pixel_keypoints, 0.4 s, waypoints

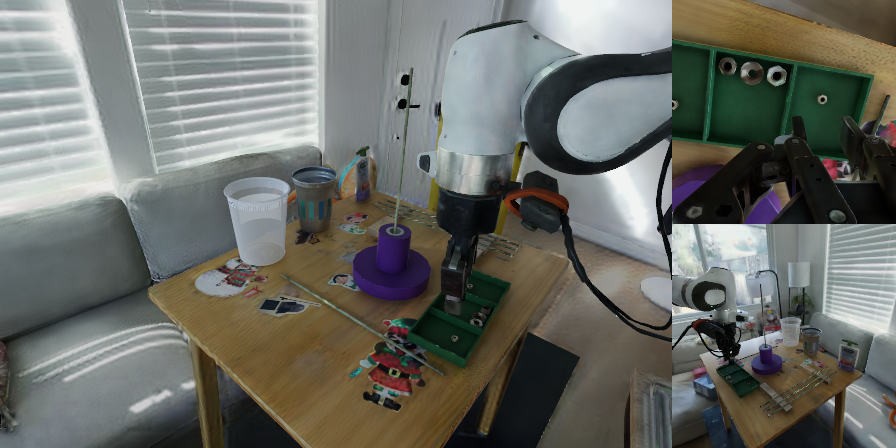R 170 106 556, 2 91 41, -45 37 -81, 32. Camera 424, 2 -88 -48

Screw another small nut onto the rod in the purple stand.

R638535476625625498619662491
